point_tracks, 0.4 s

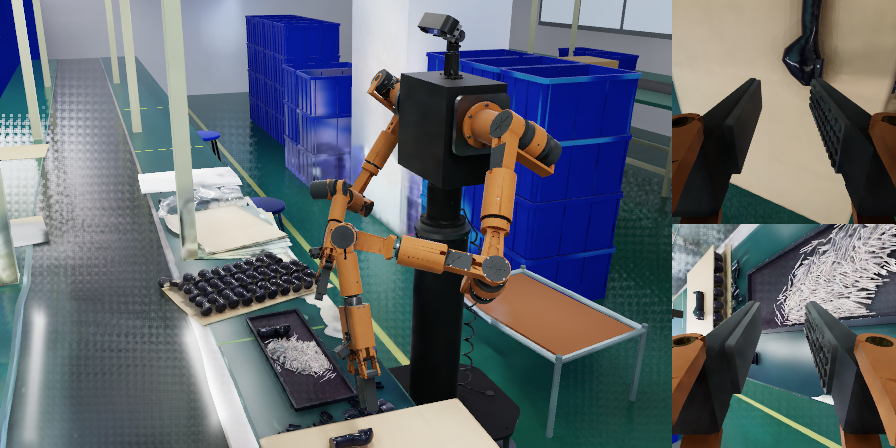R -39 175 1765, -17 84 -51, -22 47 86, 29. L 63 346 1332, 15 99 -5, -32 9 94, 32. Camera 915, 0 -94 -34
0: (329.3, 251.8, 1.825)
1: (323.0, 288.4, 1.743)
2: (319.0, 295.8, 1.786)
10: (358.8, 340.6, 1.338)
11: (363.4, 400.1, 1.357)
12: (373.2, 404.2, 1.307)

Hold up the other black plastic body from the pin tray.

0: (329.3, 252.8, 1.825)
1: (322.8, 289.7, 1.744)
2: (318.9, 297.0, 1.787)
10: (357.8, 337.3, 1.340)
11: (362.3, 396.8, 1.359)
12: (371.9, 400.8, 1.309)
